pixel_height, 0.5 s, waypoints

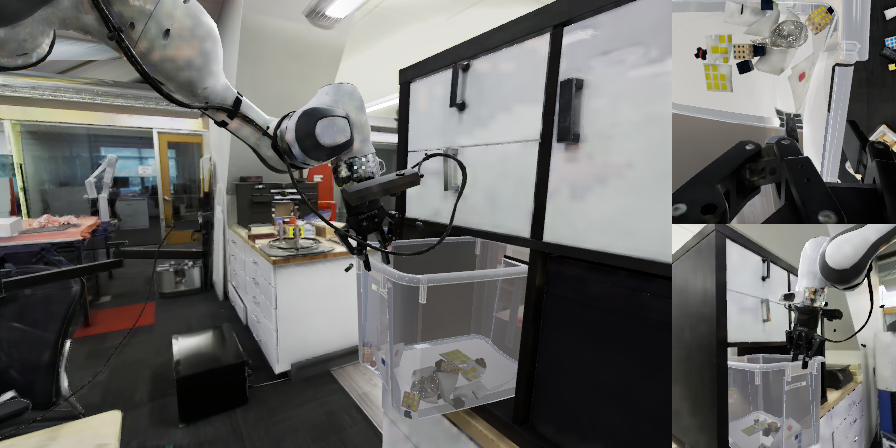R 84 177 641, 24 97 8, -92 25 -30, 38. Camera 504, 0 15 99, 100 -1 0

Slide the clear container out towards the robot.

R375262328501499500520
